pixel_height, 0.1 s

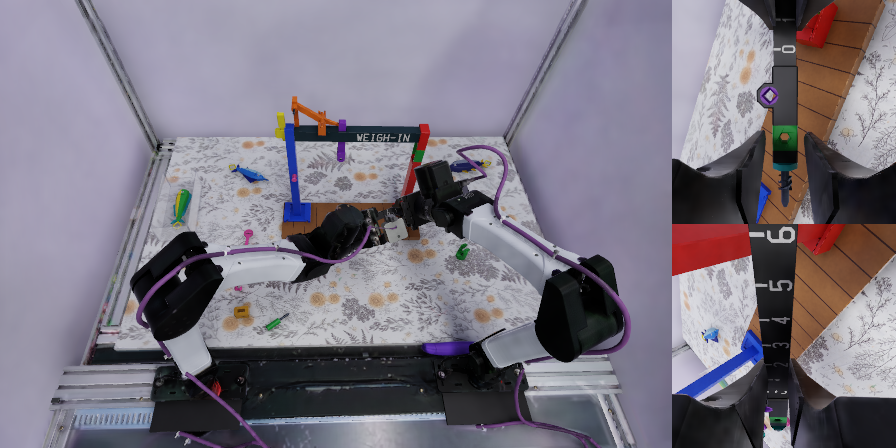R 172 735 559, -10 74 67, 36 65 -67, 16. L 84 743 522, 59 40 70, 35 65 -67, 31. Camera 899, 2 82 57, 100 -2 0

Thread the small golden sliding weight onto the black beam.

R400208164500500500484 L358226164500500501501
